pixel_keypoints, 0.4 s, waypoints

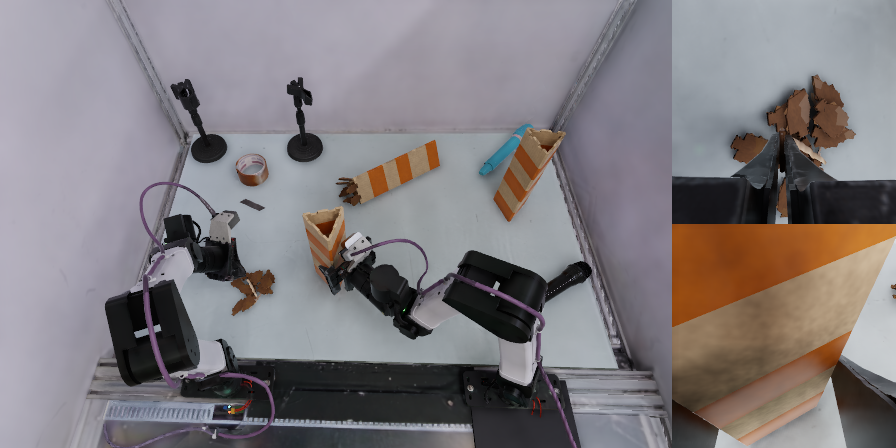R -3 79 978, -66 -56 50, 74 -60 31, 73. L -233 115 1023, 48 2 88, 87 10 -47, 2. Camera 963, -4 -53 -85

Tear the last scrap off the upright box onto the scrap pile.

R533596495484563492511529491 L370577501409573501404571498
